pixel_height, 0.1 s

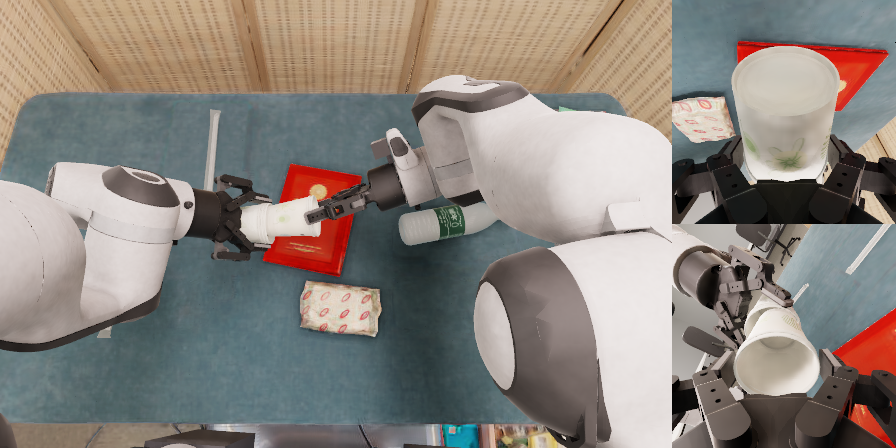R -28 726 302, -93 29 -24, 12 83 55, 71. L -118 740 287, 70 70 14, 0 -20 98, 71. Camera 874, 1 93 36, 100 -1 0

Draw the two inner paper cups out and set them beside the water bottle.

R325219148499497498501 L264224133
